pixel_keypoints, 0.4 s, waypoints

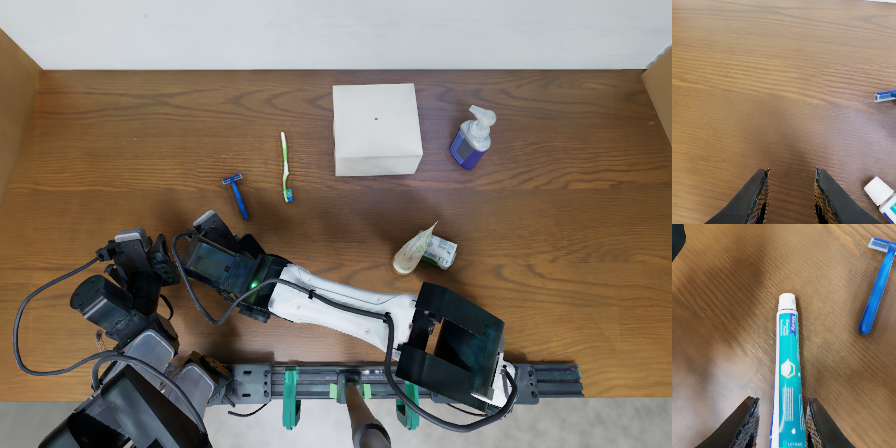R -208 53 694, -46 -20 87, 73 -64 24, 24. L -354 34 718, -14 -73 67, 99 -17 3, 23. Camera 792, 0 -32 -95

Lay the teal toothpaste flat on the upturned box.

R409572552388559547407533547 L300601490327519490301525488
